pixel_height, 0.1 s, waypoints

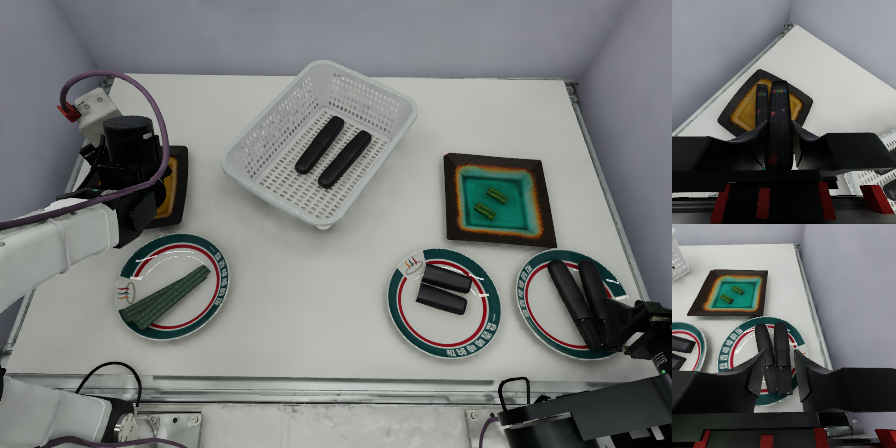R 458 607 185, 7 28 96, 100 1 -8, 43. L -344 573 420, -53 43 74, 79 -8 61, 35. Camera 707, 1 88 47, 100 -1 0

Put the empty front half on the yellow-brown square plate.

R627304100500500500499 L139170093508496517465
